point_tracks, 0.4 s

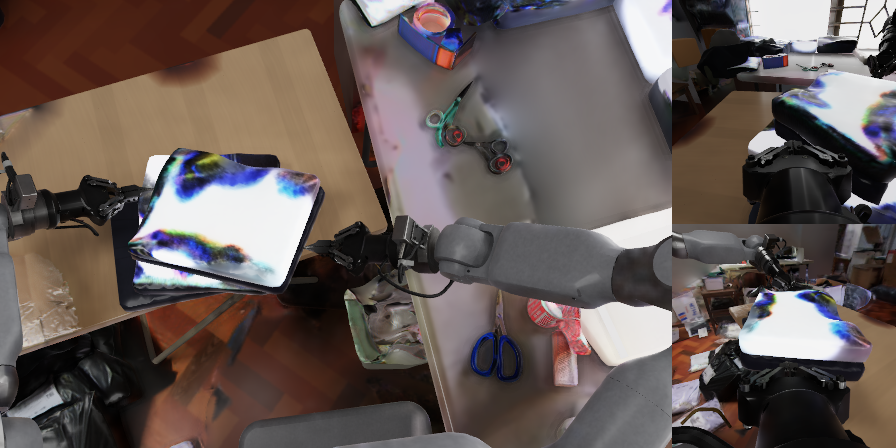R -52 43 1130, -87 1 49, 18 -92 34, 0. L -348 -63 1171, 78 -21 59, 45 84 -31, 0. Camera 1187, 0 -35 -94
0: (366.8, 248.8, 1.070)
1: (306.1, 253.4, 1.126)
2: (308.3, 243.0, 1.133)
10: (84.0, 202.4, 1.101)
11: (151.5, 194.7, 1.168)
12: (147.6, 185.9, 1.174)

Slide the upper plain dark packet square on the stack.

0: (368.5, 251.0, 1.080)
1: (309.7, 252.6, 1.141)
2: (312.5, 242.5, 1.148)
10: (82.9, 208.4, 1.113)
11: (150.5, 201.3, 1.177)
12: (147.0, 192.4, 1.183)
